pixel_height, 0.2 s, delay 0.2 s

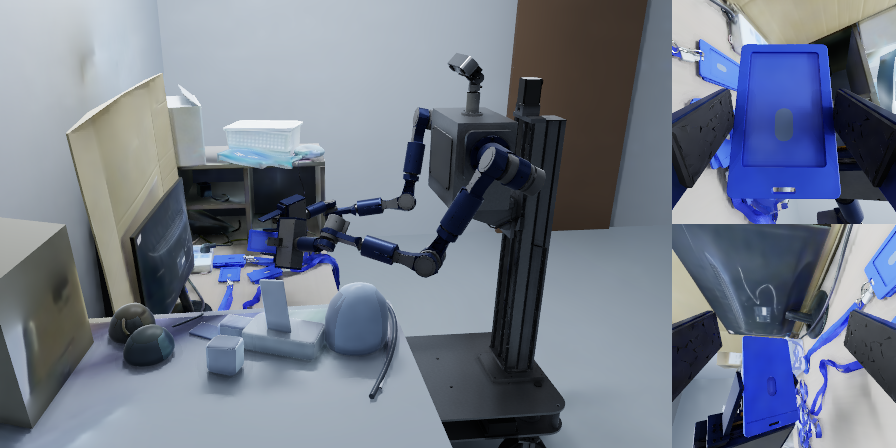R -242 710 1867, -72 10 -69, 2 99 13, 86. L -220 702 1752, -63 26 73, 10 -91 41, 67. Camera 869, 0 34 94, 100 0 0

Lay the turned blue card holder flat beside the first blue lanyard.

R259235136546501508501 L272252141470531520489
